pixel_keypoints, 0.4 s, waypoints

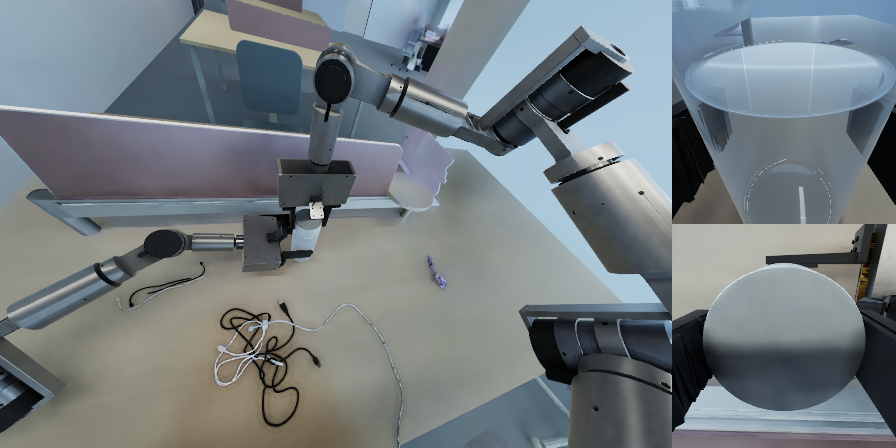R -69 -9 468, -22 59 78, -94 8 -34, 68. L -92 53 550, 87 5 49, 26 81 -53, 66. Base. Head -20 54. Camera 547, 23 -59 -78

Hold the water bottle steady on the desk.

R482424440490482451458486455 L426527500471545504467511496 B500500500 E500500
